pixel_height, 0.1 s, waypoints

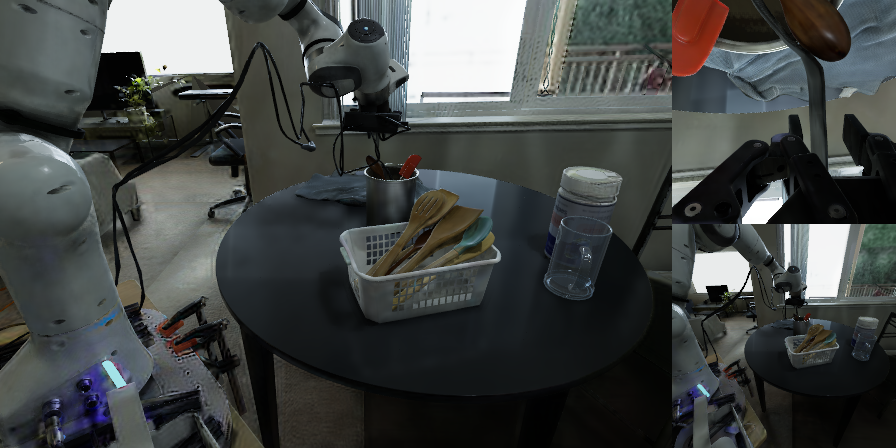R 104 253 1030, 13 75 65, -97 -4 25, 36. Camera 499, -2 46 89, 100 3 0

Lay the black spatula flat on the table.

R377135240499499499501
